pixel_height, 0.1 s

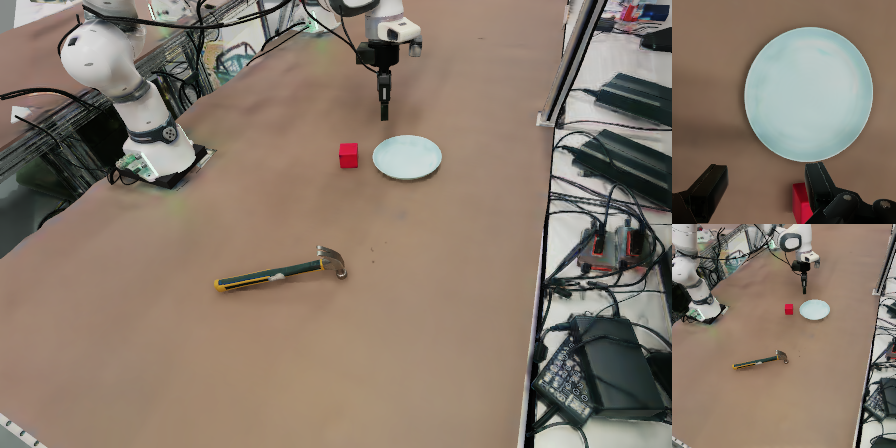R 74 536 859, -1 98 -19, -7 -19 -98, 63. Camera 646, -8 75 66, 99 11 0

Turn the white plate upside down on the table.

R398114093492502502500
